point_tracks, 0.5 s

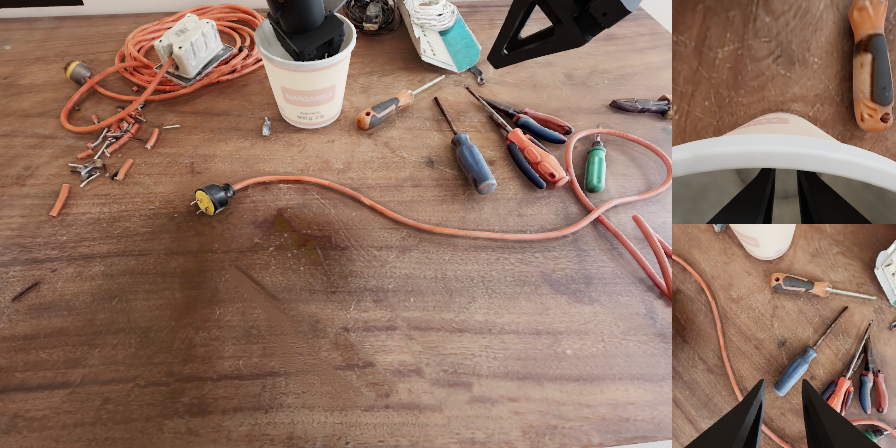R 163 -166 282, -32 20 93, 66 -65 37, 28. L -23 -226 459, 20 38 90, 51 75 -43, 16. Base. Camera 340, 0 -50 -87
0: (689.5, -110.1, 0.171)
1: (497.4, 59.0, 0.273)
2: (520.4, 36.9, 0.291)
10: (295.6, -7.2, 0.350)
11: (326.8, 83.5, 0.451)
12: (315.3, 70.7, 0.467)
base: (0.000, 0.000, 0.000)

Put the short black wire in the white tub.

0: (689.4, -110.2, 0.171)
1: (497.0, 59.4, 0.272)
2: (520.9, 36.5, 0.291)
10: (282.9, -99.2, 0.280)
11: (322.2, 33.4, 0.380)
12: (308.3, 19.9, 0.396)
